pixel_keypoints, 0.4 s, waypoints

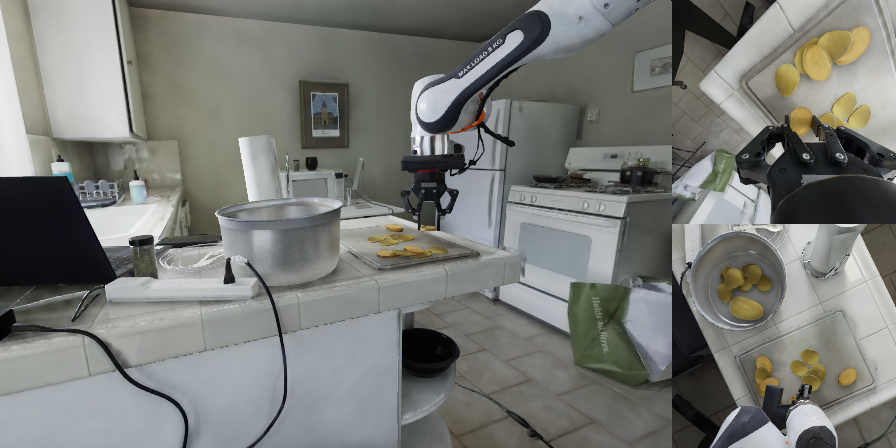R 233 5 861, 4 98 20, -95 -2 30, 42. Camera 243, -3 -98 -21

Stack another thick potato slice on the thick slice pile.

R574427579583492595566494564
